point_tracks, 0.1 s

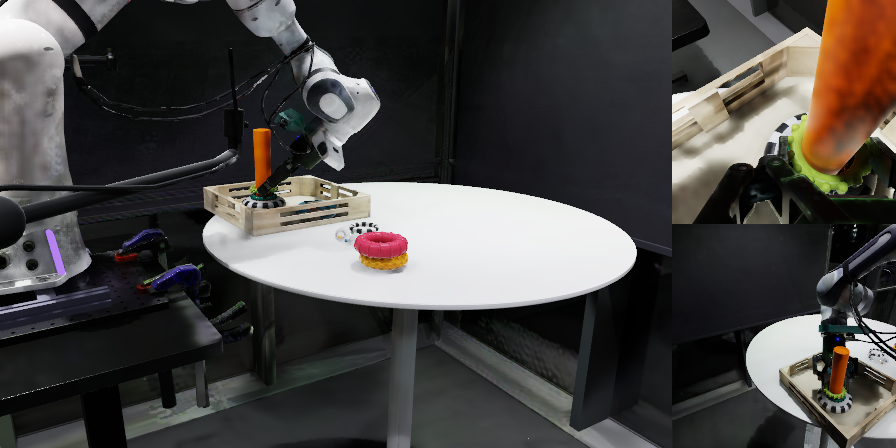R -172 -87 1433, -75 60 28, 14 -28 95, 66. Camera 359, 0 -96 -27
0: (300.9, 156.2, 1.399)
1: (259.7, 191.8, 1.392)
2: (268.7, 183.9, 1.474)

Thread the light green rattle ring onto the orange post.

0: (300.4, 155.5, 1.396)
1: (261.1, 188.9, 1.407)
2: (265.9, 184.9, 1.451)
